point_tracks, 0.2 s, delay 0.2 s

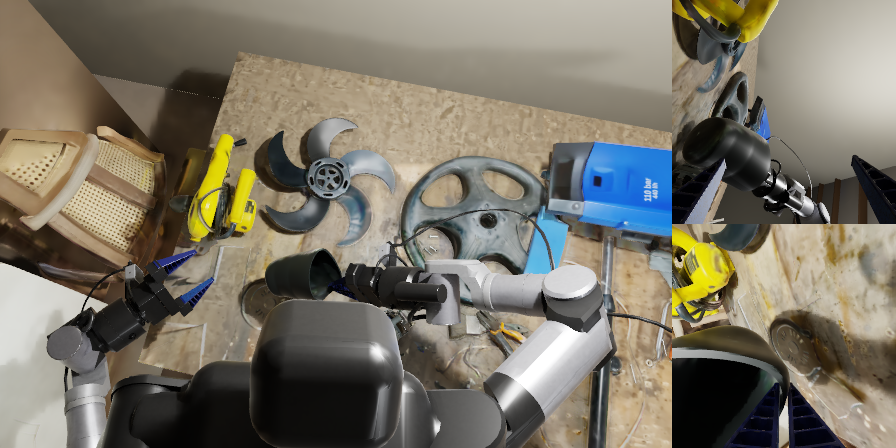R -6 141 1215, -71 -1 70, 53 65 55, 9. L -283 91 1122, 74 -59 32, -15 -61 -78, 103. Camera 1323, 1 -34 -94
0: (374.0, 291.5, 1.131)
1: (330.1, 282.6, 1.207)
2: (336.9, 290.0, 1.223)
10: (152.1, 304.3, 1.083)
11: (189.9, 250.6, 1.074)
12: (210.6, 283.0, 1.170)

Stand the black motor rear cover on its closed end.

0: (353.1, 285.5, 1.094)
1: (328.4, 287.3, 1.201)
2: (334.6, 293.4, 1.204)
10: (149.4, 304.7, 1.083)
11: (186.7, 250.3, 1.075)
12: (207.5, 282.6, 1.171)
